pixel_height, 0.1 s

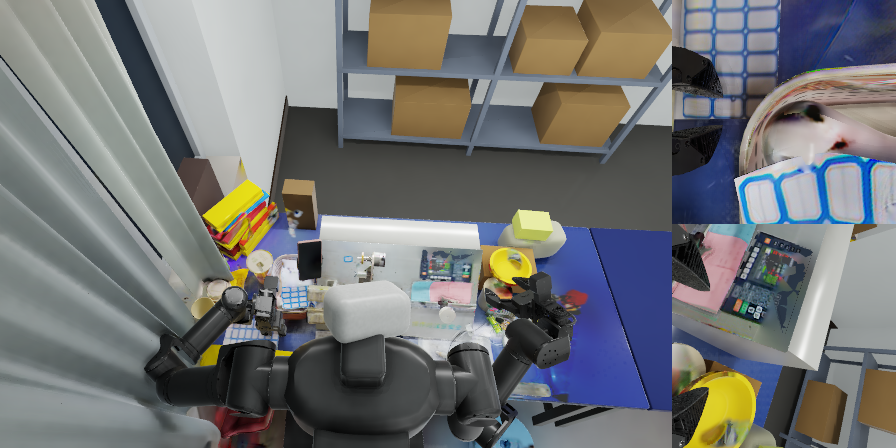R 490 1157 554, -27 57 78, 94 -3 35, 92. L -244 1375 464, 0 100 0, 100 0 -5, 27. Camera 1398, -2 83 56, 100 2 0

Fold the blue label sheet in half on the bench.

L276335018500500500499
